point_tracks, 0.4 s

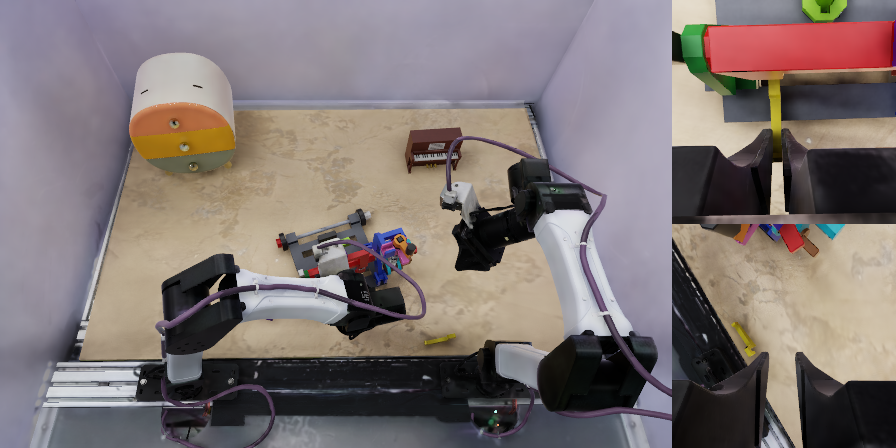R 242 67 861, -59 28 76, 45 -66 60, 22. L -7 162 950, -22 -18 96, 94 -29 16, 8. Camera 966, 0 -49 -87
0: (516.6, 243.0, 0.770)
1: (457.9, 266.5, 0.849)
2: (464.1, 251.0, 0.874)
10: (346.5, 322.0, 0.835)
11: (338.9, 298.2, 0.952)
12: (326.6, 302.3, 0.947)

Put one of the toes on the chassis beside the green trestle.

0: (516.5, 243.0, 0.770)
1: (458.0, 266.4, 0.849)
2: (464.1, 251.3, 0.874)
10: (344.6, 320.6, 0.835)
11: (335.0, 297.5, 0.951)
12: (326.1, 300.5, 0.948)
